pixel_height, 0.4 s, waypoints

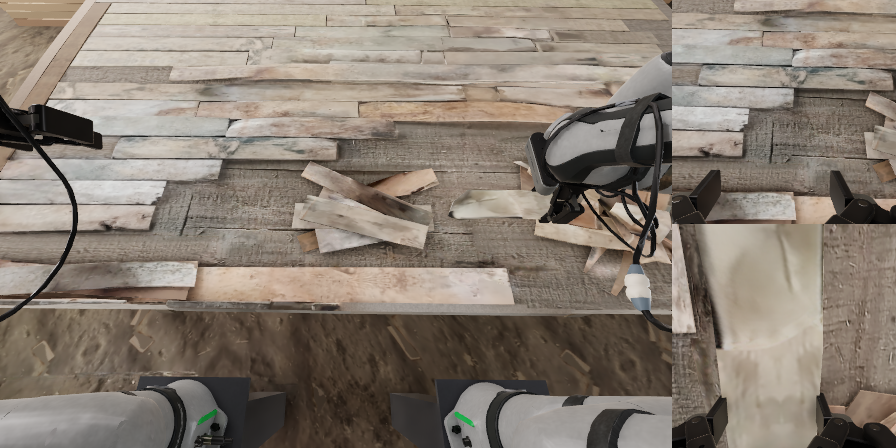R 464 590 351, 5 100 0, 7 -1 100, 73. L -359 315 282, 1 87 49, 100 -2 1, 90. Camera 706, 0 89 46, 100 0 0

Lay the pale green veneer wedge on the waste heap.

R613202109499504496490
